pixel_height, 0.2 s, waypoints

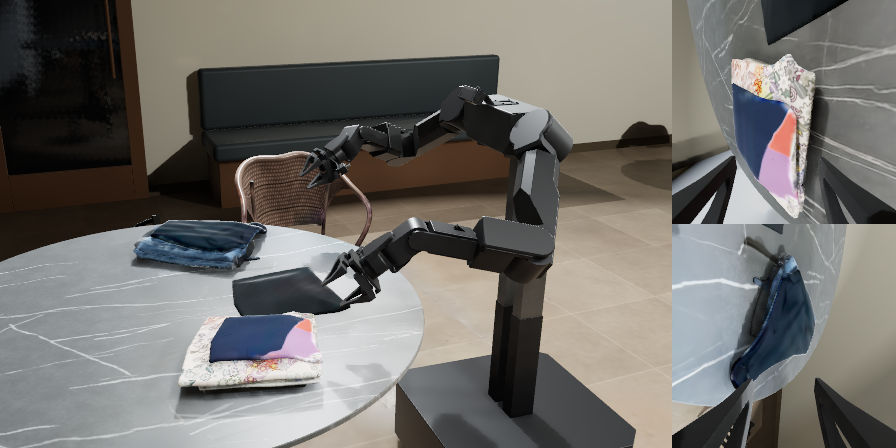R -90 636 2139, -74 53 -41, -46 -85 -26, 47. L -2 709 1489, -79 62 -2, 62 79 6, 65. Base. Camera 837, 0 34 94, 100 0 0

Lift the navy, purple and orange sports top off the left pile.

R307180200499500500499 L337300129500500500505 B500500501
